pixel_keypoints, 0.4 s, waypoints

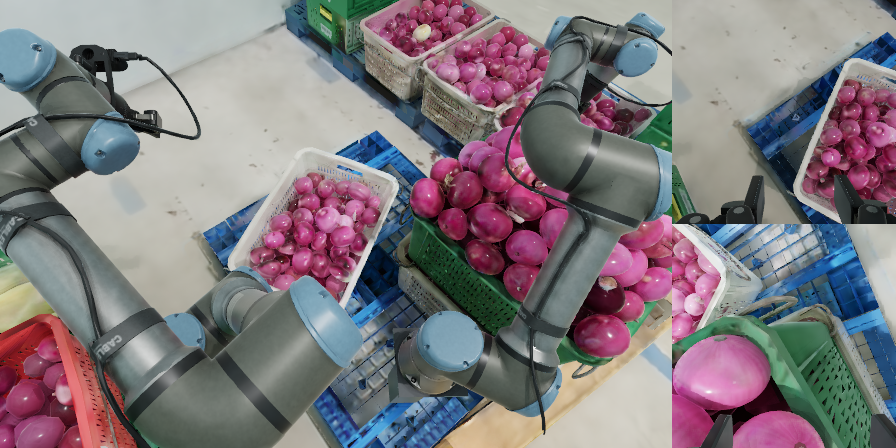R 597 -284 1124, -38 54 75, 90 2 45, 88. L -390 -185 787, 1 4 100, 100 -3 -1, 50. Camera 1496, -1 -50 -87

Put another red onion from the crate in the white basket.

R810348416748381417776410415 L273335500324363500293364500
